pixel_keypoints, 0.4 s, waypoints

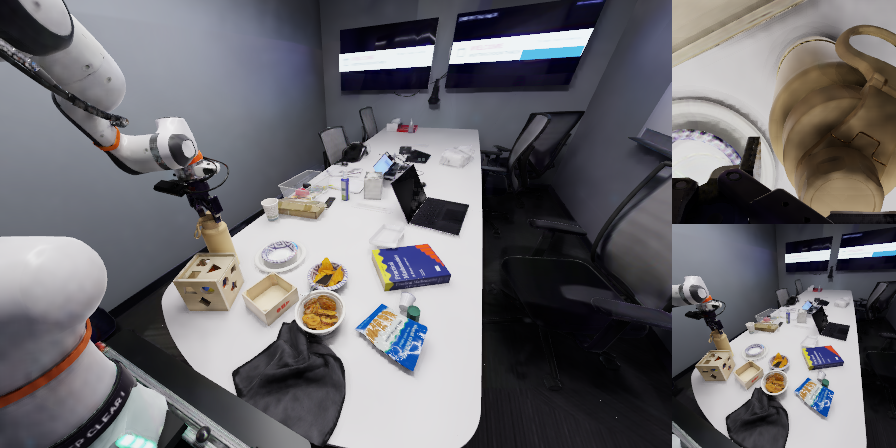R -460 -13 854, 7 86 50, -87 -19 45, 87. Camera 641, -5 -85 -52

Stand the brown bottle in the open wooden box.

R365456507384504512368495505
